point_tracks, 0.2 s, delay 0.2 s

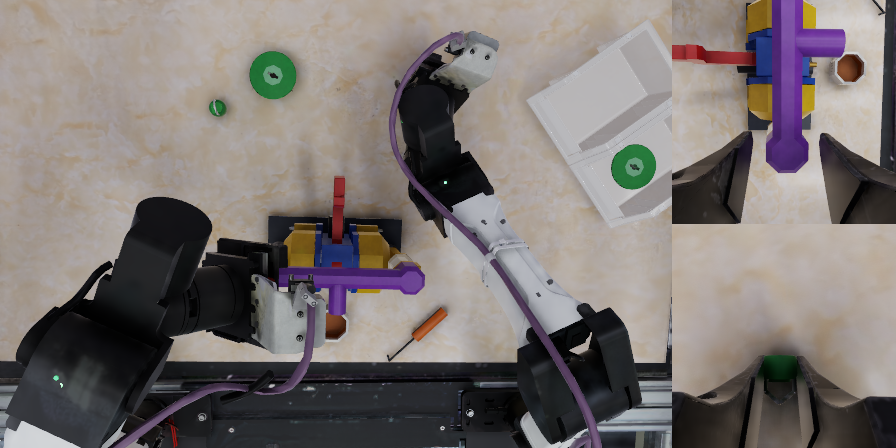R 139 -235 744, 18 -89 42, 94 27 19, 25. L -71 63 561, 68 -3 74, -1 100 5, 52. Camera 783, 3 11 -99
0: (419.5, 133.6, 0.694)
1: (414.3, 64.1, 0.740)
2: (441.2, 74.0, 0.748)
10: (178.0, 293.4, 0.472)
11: (273.7, 310.4, 0.563)
12: (274.1, 247.8, 0.559)

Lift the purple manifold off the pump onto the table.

0: (419.4, 133.6, 0.694)
1: (421.9, 66.8, 0.742)
2: (433.8, 71.3, 0.746)
10: (179.7, 297.1, 0.471)
11: (275.4, 310.2, 0.563)
12: (275.6, 248.2, 0.556)
